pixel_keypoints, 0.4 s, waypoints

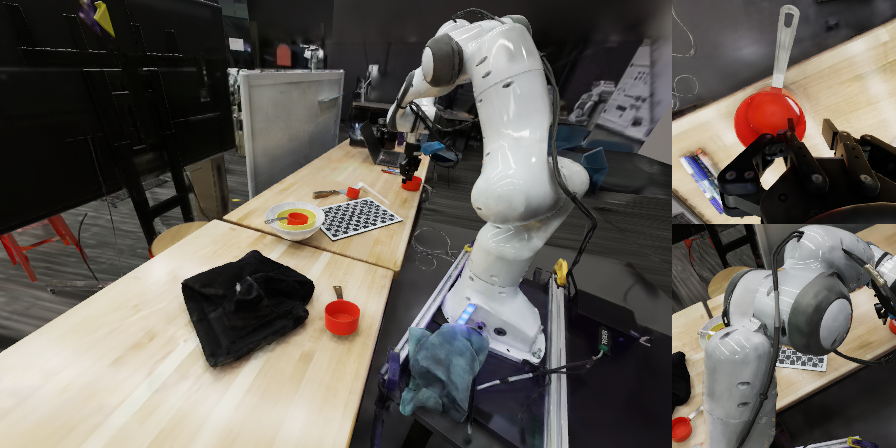R 317 -196 1183, -5 85 52, -72 33 -61, 40. Camera 474, 8 -85 -52

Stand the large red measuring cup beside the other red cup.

R576400506571438498569440519
